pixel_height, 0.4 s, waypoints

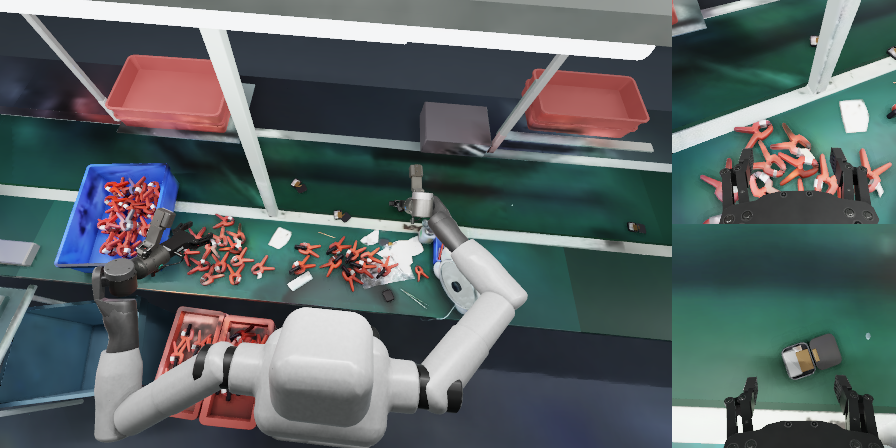R 273 1062 552, 1 88 48, 100 1 -4, 72. L -406 912 376, 39 58 72, 88 -1 -47, 72. Camera 1130, 2 92 40, 100 -2 0

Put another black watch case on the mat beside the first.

R404202061501508500501
